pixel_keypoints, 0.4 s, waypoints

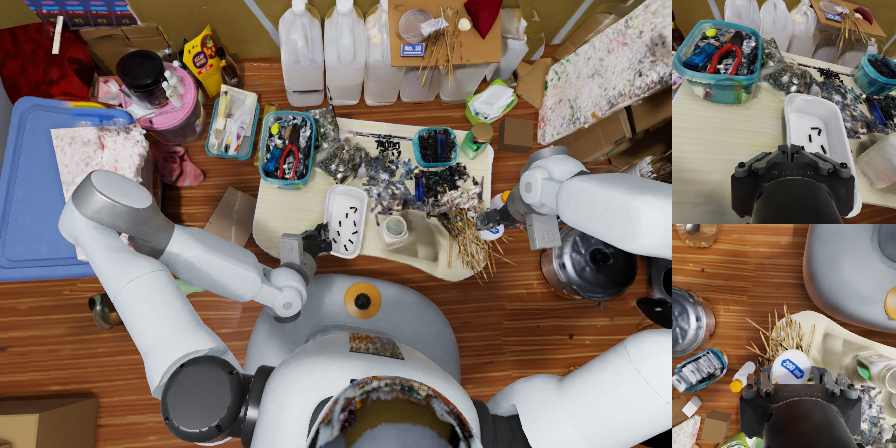R 350 7 986, 0 23 97, -99 11 -3, 56. L -25 0 1121, 28 -47 84, 96 7 -28, 4. Camera 1128, 0 -24 -97

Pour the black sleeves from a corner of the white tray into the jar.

R675485500661503499646506501 L474530468493494472487493470
